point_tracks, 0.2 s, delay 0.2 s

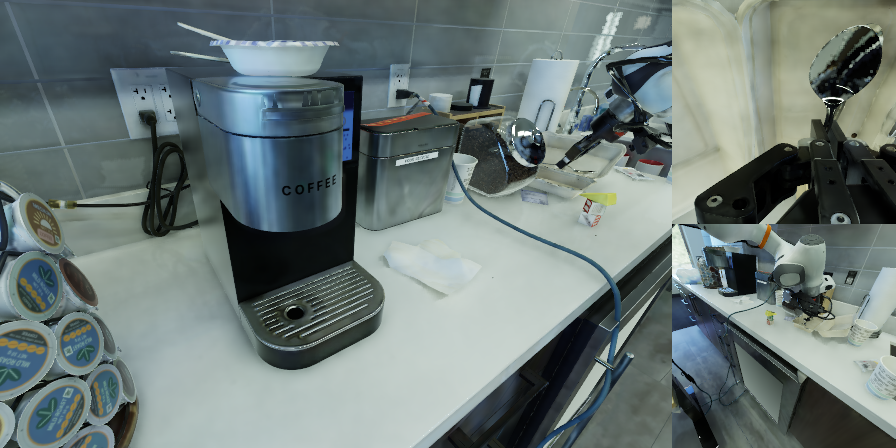R 653 -174 933, -34 54 77, -79 28 -54, 7. Camera 367, 1 -87 -49
0: (603.3, 131.8, 0.841)
1: (564.8, 162.7, 0.941)
2: (560.8, 164.4, 0.926)

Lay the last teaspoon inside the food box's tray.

0: (589.3, 141.5, 0.878)
1: (553.0, 170.0, 0.977)
2: (550.0, 171.3, 0.966)
